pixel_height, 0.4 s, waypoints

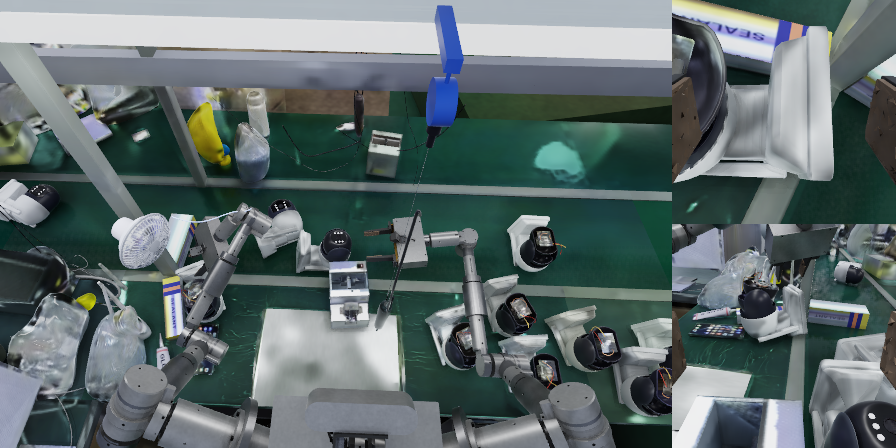R 107 1073 629, -99 10 -5, -6 -7 100, 77. L -439 1172 619, -61 78 -14, -41 -16 90, 62. Camera 1376, 0 83 55, 100 -1 0

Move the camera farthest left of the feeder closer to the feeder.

R370246303500500500501 L195264198501500500494
